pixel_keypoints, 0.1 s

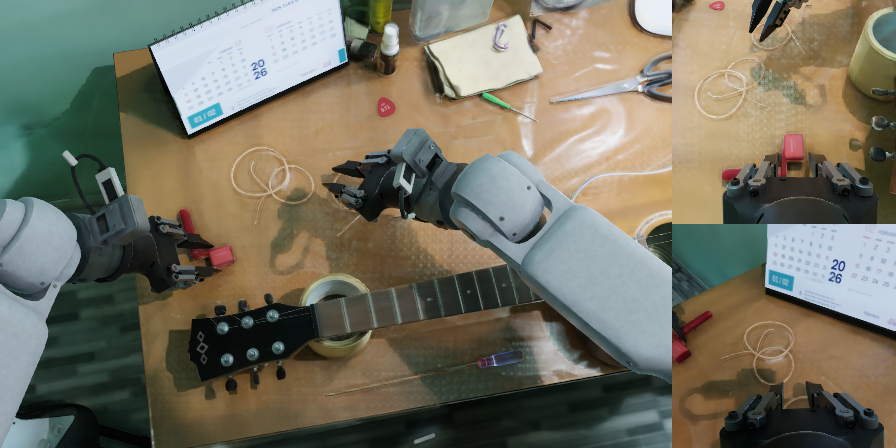R -4 -61 1135, -60 -13 79, 53 -80 27, 25. L -164 46 1118, 52 9 85, 33 90 -30, 35. Camera 1092, 0 -32 -95

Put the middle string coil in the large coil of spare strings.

R555446500489451501505415500 L313546501383586500370525502
